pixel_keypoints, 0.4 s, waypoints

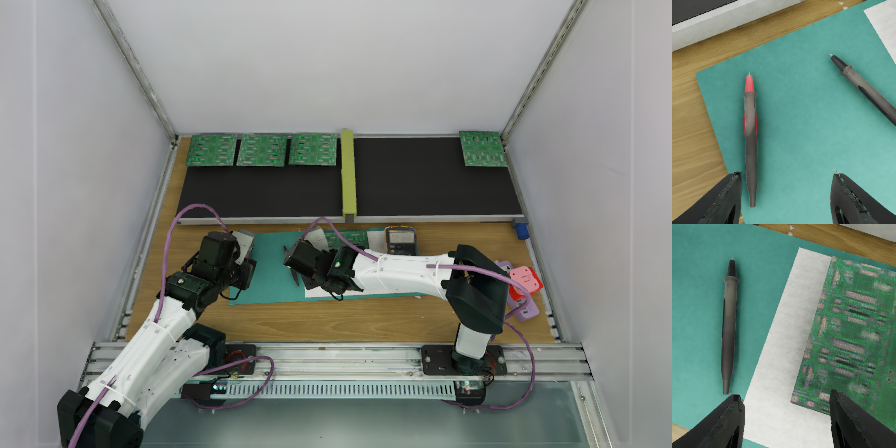R -50 103 921, -23 -4 97, 92 -32 20, 41. L -231 96 911, 15 -13 98, 94 31 -10, 41. Camera 950, 0 -51 -86

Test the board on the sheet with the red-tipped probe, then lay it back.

R475580505460574508480563504 L375575519410568514391559518
